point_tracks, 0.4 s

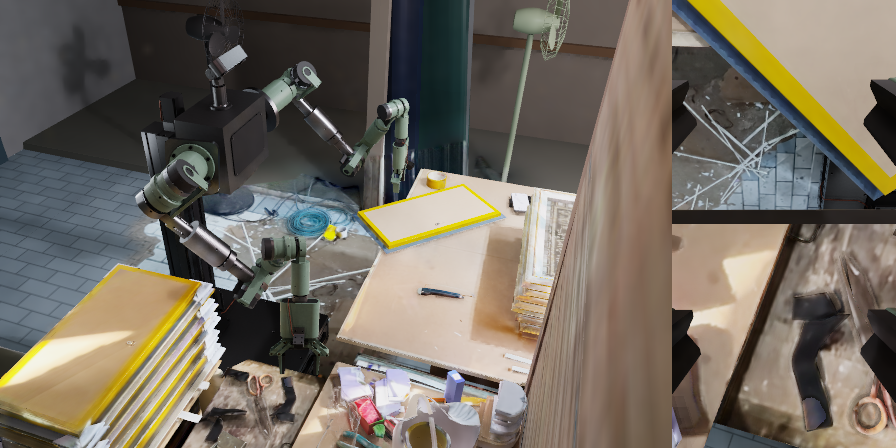R -95 383 1524, -2 98 18, -100 -2 -1, 73. L 243 -145 2282, 2 83 56, -31 54 -78, 75. Camera 1272, 0 -83 -56
0: (299.7, 328.5, 1.502)
1: (317.3, 373.1, 1.525)
2: (281.1, 372.4, 1.524)
10: (400.1, 159.0, 2.215)
11: (396.0, 192.7, 2.245)
12: (401.7, 180.6, 2.320)

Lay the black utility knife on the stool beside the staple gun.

0: (312.0, 298.3, 1.571)
1: (332.4, 339.3, 1.598)
2: (297.2, 343.1, 1.586)
10: (400.1, 159.0, 2.215)
11: (396.0, 192.8, 2.245)
12: (401.7, 180.6, 2.320)
